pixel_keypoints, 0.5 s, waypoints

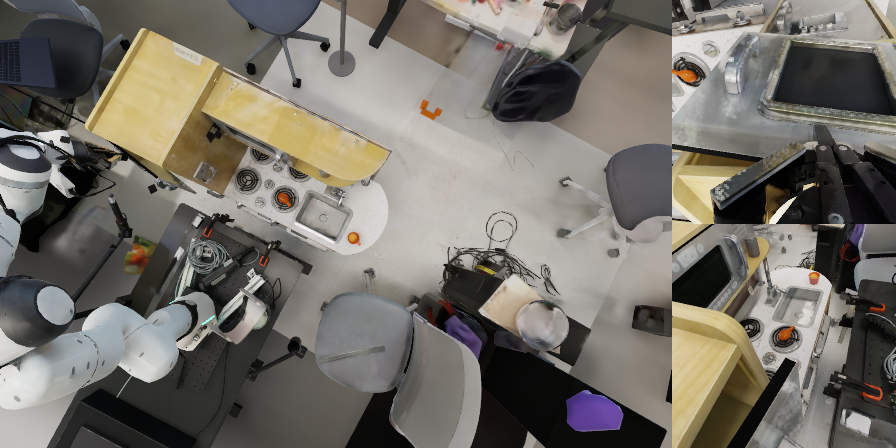R -697 -218 875, 33 -13 94, -80 -57 20, 0. Camera 1275, 0 -8 -100

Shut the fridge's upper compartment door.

R253389510298396508294391507
